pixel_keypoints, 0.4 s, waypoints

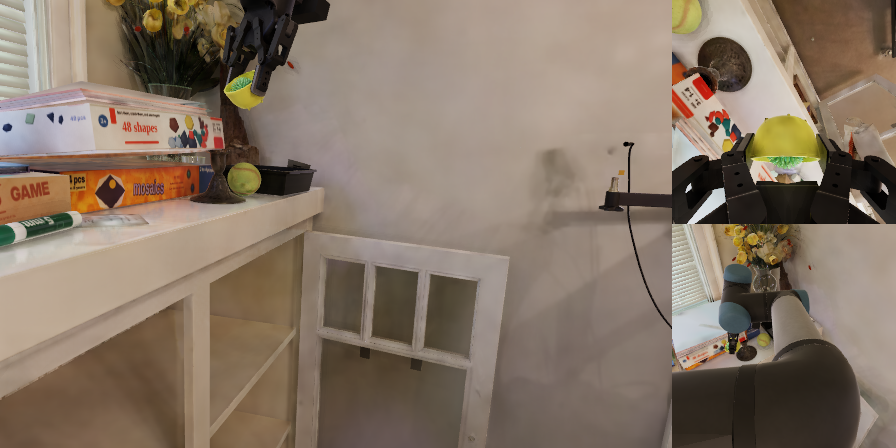R -129 -201 615, -25 97 1, 73 20 -65, 53. Camera 103, 6 -98 -18

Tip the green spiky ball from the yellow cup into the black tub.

R427229738408325711422326767
